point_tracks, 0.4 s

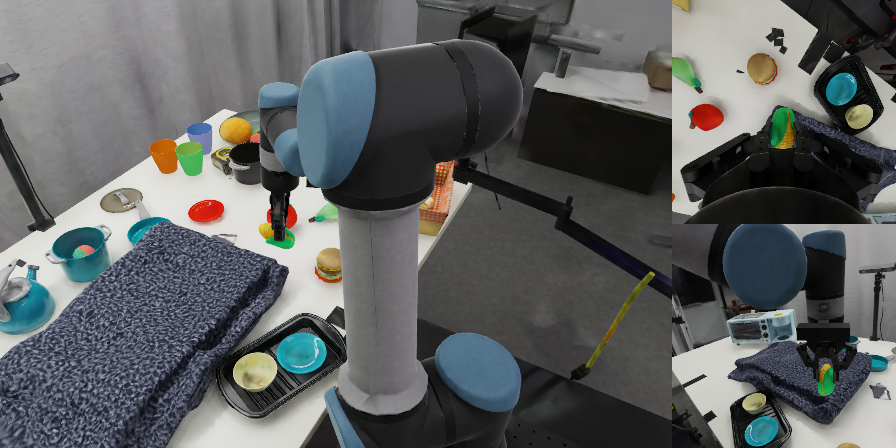R -115 7 1107, -6 81 59, -1 59 -81, 32. Camera 892, 0 -77 -64
0: (280.3, 178.0, 1.036)
1: (281.5, 220.3, 1.128)
2: (279.1, 235.1, 1.086)

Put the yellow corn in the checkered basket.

0: (340.9, 127.3, 1.133)
1: (334.6, 173.9, 1.210)
2: (333.7, 178.2, 1.194)
